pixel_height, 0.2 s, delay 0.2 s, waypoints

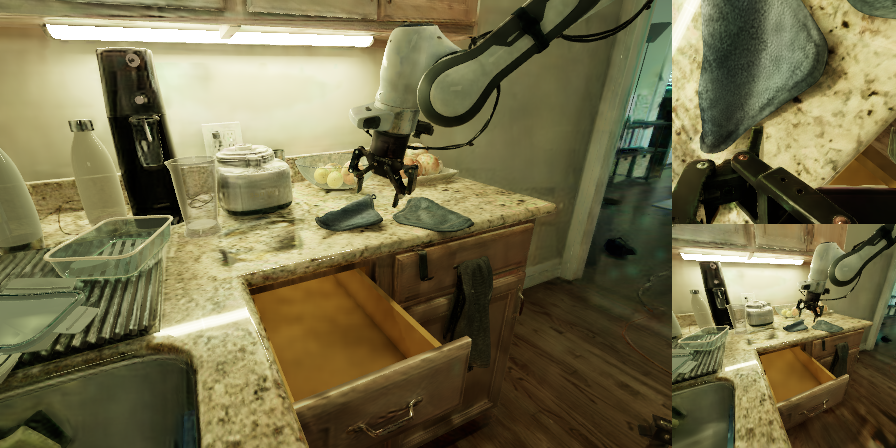R 84 226 723, -16 96 23, 84 25 -48, 88. Camera 314, -1 36 93, 100 3 0

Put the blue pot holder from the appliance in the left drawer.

R365186083487480490499
